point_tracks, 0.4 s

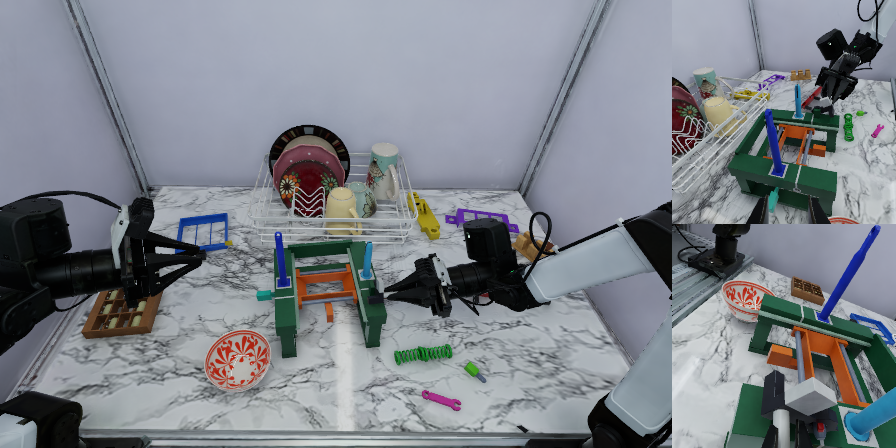R 105 128 663, -97 21 9, -14 -85 51, 9. L -218 49 547, 88 -12 46, 42 64 -64, 24. Camera 652, 2 -77 -64
0: (460.6, 281.4, 0.651)
1: (395.8, 302.1, 0.656)
2: (392.4, 287.0, 0.670)
10: (95.6, 271.3, 0.492)
11: (193.0, 267.5, 0.533)
12: (188.1, 247.1, 0.561)

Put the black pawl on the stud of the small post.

0: (462.0, 290.0, 0.650)
1: (395.0, 303.0, 0.665)
2: (393.5, 291.9, 0.669)
